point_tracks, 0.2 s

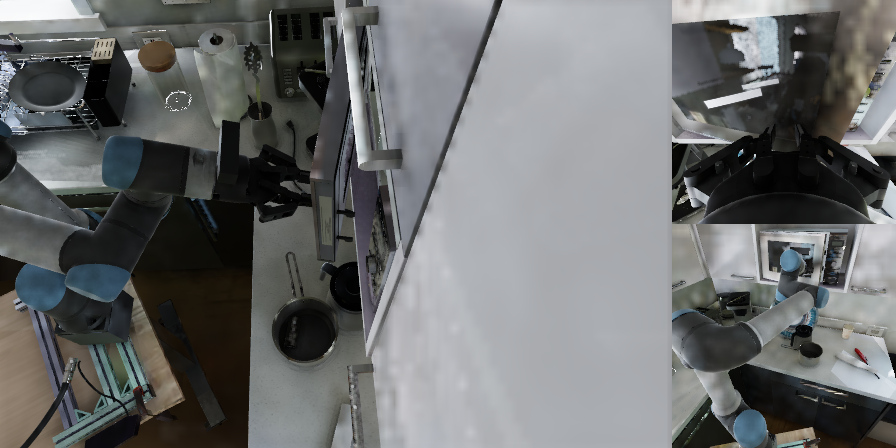R -43 -58 727, 93 11 36, 7 89 -45, 32. Camera 1238, 0 -46 -89
0: (236.7, 178.5, 0.684)
1: (309.4, 175.8, 0.738)
2: (310.8, 202.6, 0.715)

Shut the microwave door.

0: (276.3, 213.1, 0.678)
1: (347.1, 207.4, 0.731)
2: (349.7, 235.4, 0.708)
